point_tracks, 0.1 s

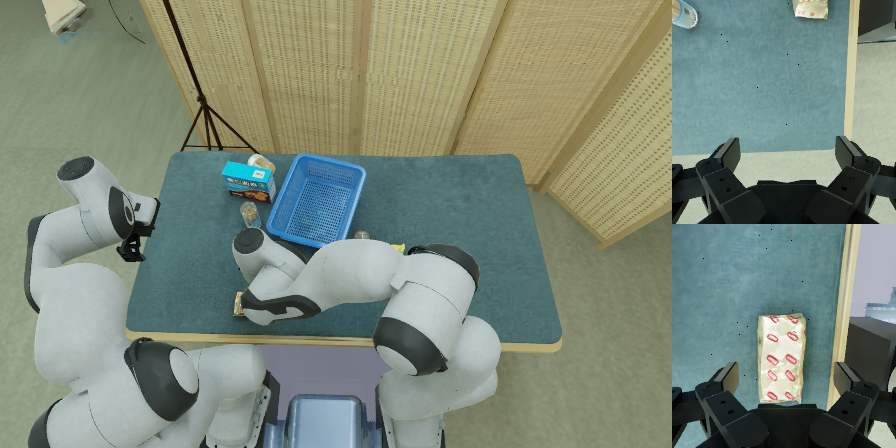R -195 196 1158, -1 49 87, 1 87 -49, 85. L -502 50 1051, 0 48 88, -5 87 -48, 85. Camera 1264, 0 -48 -88
0: (262.8, 275.7, 1.053)
1: (270.3, 274.3, 1.184)
2: (267.6, 308.8, 1.132)
10: (125.3, 220.6, 0.946)
11: (140.4, 261.1, 1.026)
12: (151.6, 225.4, 1.076)

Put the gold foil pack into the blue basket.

0: (252.4, 281.2, 1.077)
1: (261.1, 278.8, 1.208)
2: (258.5, 312.8, 1.157)
10: (125.0, 220.6, 0.946)
11: (140.1, 261.2, 1.026)
12: (151.3, 225.5, 1.077)
